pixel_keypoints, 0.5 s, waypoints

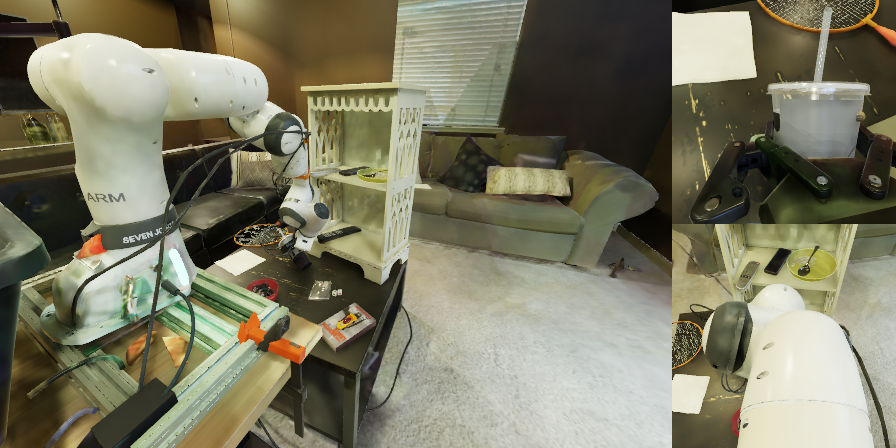R -203 118 1224, -45 49 75, 70 -33 63, 79. Camera 674, 0 -91 -41

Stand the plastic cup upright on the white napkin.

R462518491442533498458523491
